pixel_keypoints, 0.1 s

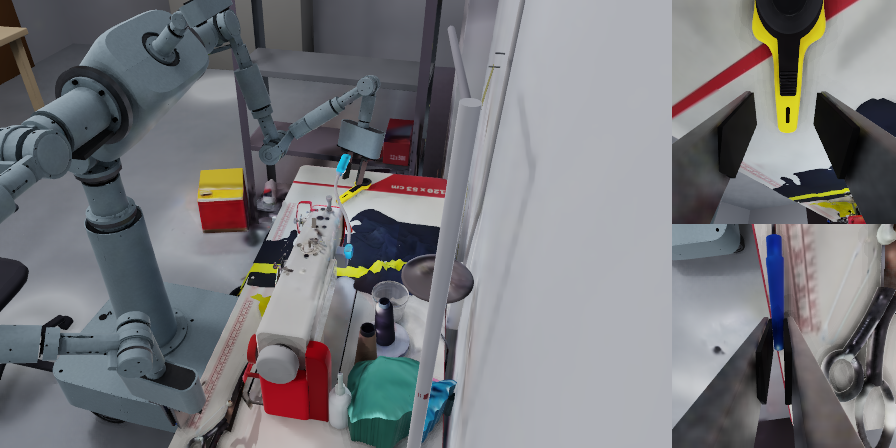R -315 389 1037, 4 74 67, 95 19 -26, 8. L 55 -152 1697, -18 90 40, 76 39 -52, 47. Camera 955, 0 -80 -60

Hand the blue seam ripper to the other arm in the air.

R329736489340782489348786491 L524379501523436503510427500
